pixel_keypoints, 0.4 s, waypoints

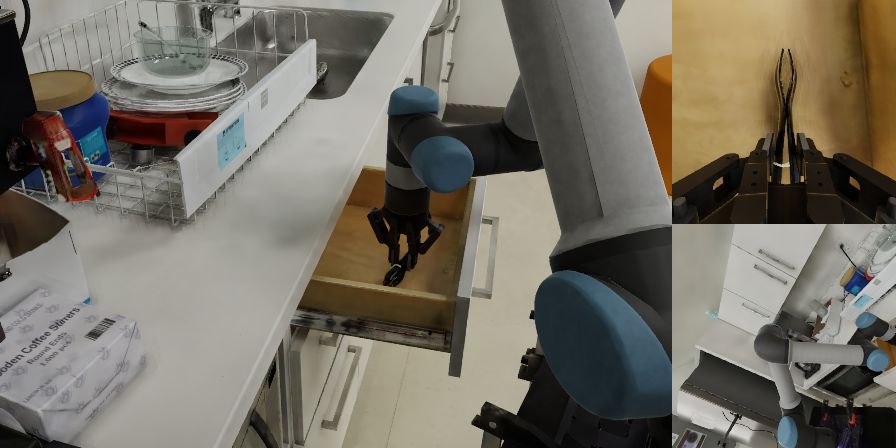R 116 58 1170, 0 84 53, 90 24 -37, 20. Camera 556, 0 -84 -54

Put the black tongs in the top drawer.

R571471506561557503572561509
